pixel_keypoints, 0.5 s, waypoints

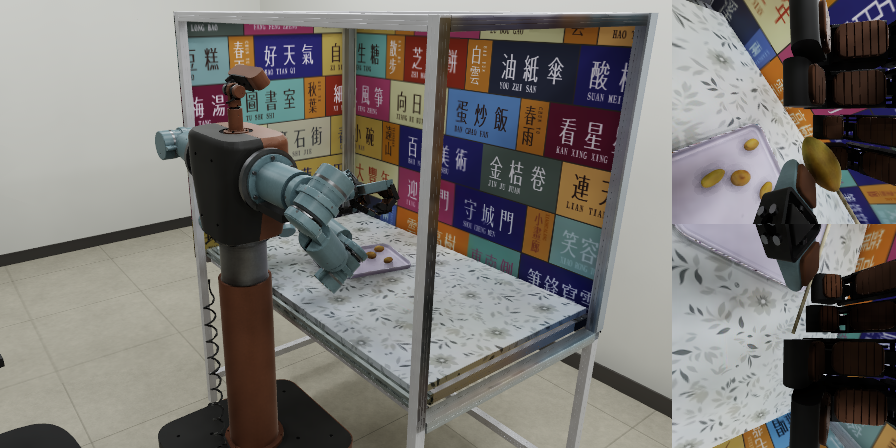R 141 -27 1892, 20 95 23, -97 23 -9, 4, tips -68 -82 97, -68 -96 101, -43 -100 95, -14 -81 62, 5 -92 52. L 85 -60 2069, 45 68 59, 79 -61 10, 14, tips -69 84 98, -71 111 106, -45 114 102, -12 83 62, 8 92 53. Camera 851, 0 -94 -34

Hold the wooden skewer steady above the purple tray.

R537433500546487500541488500t501500500i500500500m500499500r500500500l500500500 L509438499527472498522478498t500500500i500501501m500500500r500500499l500500500
